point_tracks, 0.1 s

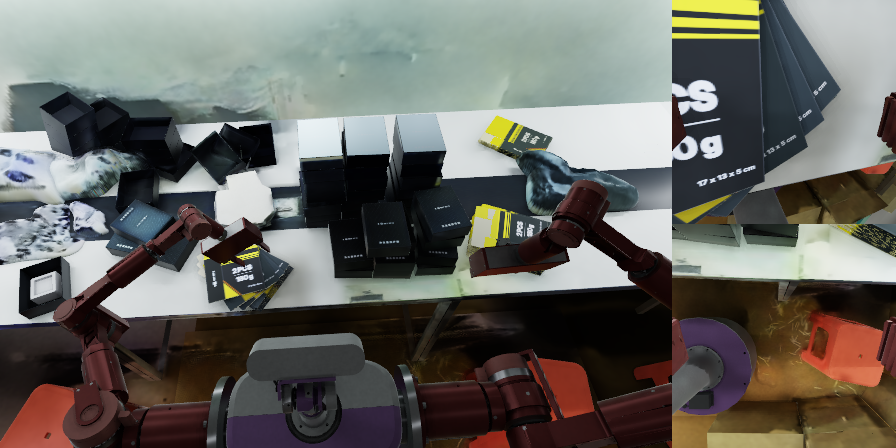R 364 106 902, 1 30 95, 100 -10 2, 92. L -266 103 1280, 43 44 79, 85 -48 -20, 92. Camera 1202, 0 -57 -82
0: (517.2, 258.7, 0.787)
1: (470.7, 272.6, 0.901)
2: (519.0, 267.7, 0.903)
10: (230.6, 240.6, 1.185)
11: (268.5, 247.6, 1.269)
12: (240.5, 263.7, 1.291)

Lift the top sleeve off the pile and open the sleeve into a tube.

0: (517.2, 258.6, 0.787)
1: (470.7, 272.5, 0.901)
2: (519.0, 267.6, 0.903)
10: (206.5, 251.4, 1.170)
11: (250.0, 255.8, 1.232)
12: (226.3, 273.6, 1.272)
